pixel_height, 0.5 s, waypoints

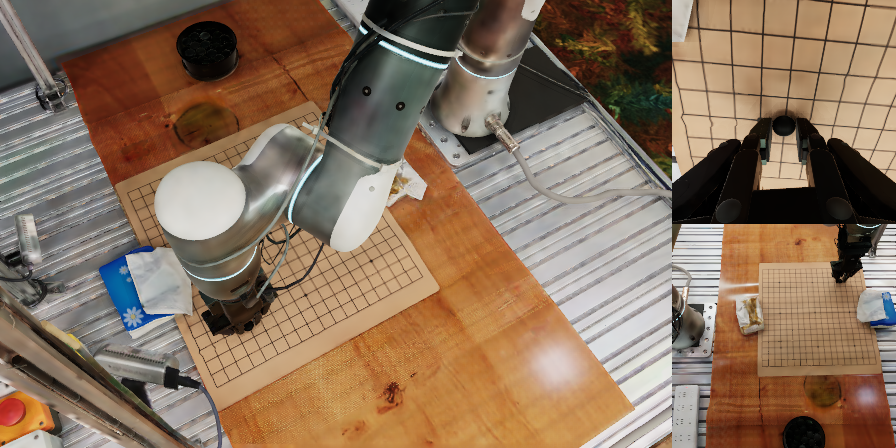R -134 969 314, 0 100 0, 82 0 57, 19. Camera 991, 2 89 46, 100 -2 0

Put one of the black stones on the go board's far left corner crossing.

R246322028500500500564
